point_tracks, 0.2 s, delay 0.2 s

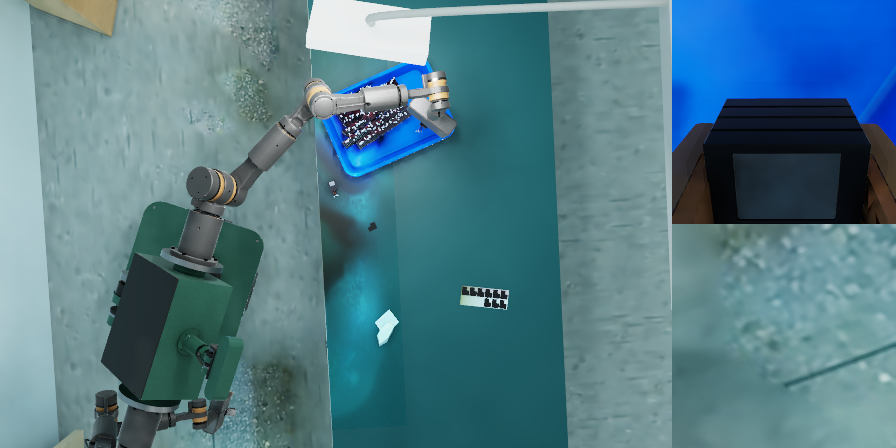R -423 699 2419, 17 2 99, -31 95 3, 72. L 275 -311 1891, 2 -2 100, 79 61 0, 24. Base. Camera 1976, -2 3 -100
0: (216.2, 412.4, 2.301)
1: (230.8, 392.7, 2.418)
2: (223.6, 415.0, 2.421)
10: (431.9, 115.7, 1.771)
11: (432.3, 126.2, 1.891)
12: (420.8, 117.2, 1.891)
base: (0.000, 0.000, 0.000)

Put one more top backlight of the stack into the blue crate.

10: (431.6, 115.7, 1.779)
11: (431.5, 125.5, 1.899)
12: (421.2, 117.5, 1.899)
